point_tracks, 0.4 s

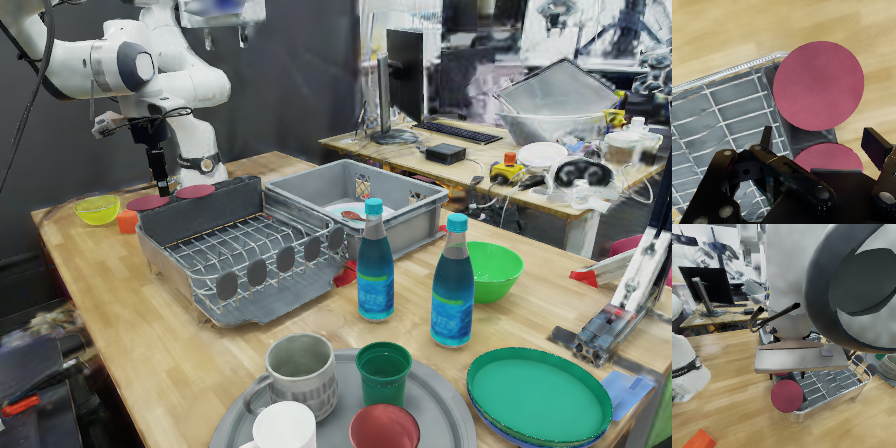R -385 -76 1002, 6 90 42, -39 -37 84, 87. Camera 515, -6 -90 -42
0: (151.5, 137.2, 0.951)
1: (165.7, 197.8, 0.957)
2: (162.6, 183.0, 1.047)

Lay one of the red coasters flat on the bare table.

0: (155.4, 143.5, 0.960)
1: (169.3, 203.5, 0.966)
2: (165.9, 188.3, 1.056)
